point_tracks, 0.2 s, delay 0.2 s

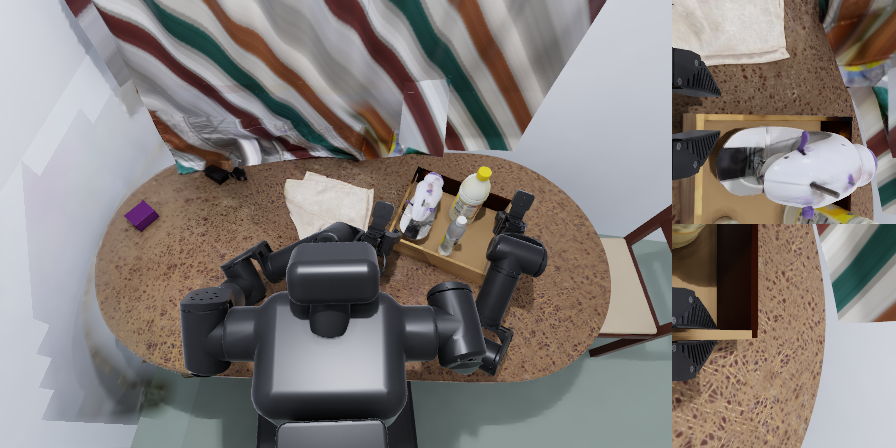R 556 -24 1308, 31 -26 91, 91 36 -21, 9. L 156 20 1205, 27 -17 95, 91 36 -19, 33. Camera 1206, -1 -47 -88
0: (509.0, 226.3, 1.199)
1: (501.4, 215.0, 1.311)
2: (510.3, 218.2, 1.305)
10: (381.3, 238.6, 1.092)
11: (395.9, 233.7, 1.200)
12: (379.4, 227.3, 1.211)

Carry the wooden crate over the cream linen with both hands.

0: (507.0, 226.1, 1.201)
1: (500.4, 215.4, 1.313)
2: (506.5, 217.5, 1.309)
10: (381.1, 237.8, 1.096)
11: (393.9, 232.6, 1.206)
12: (380.9, 227.6, 1.214)
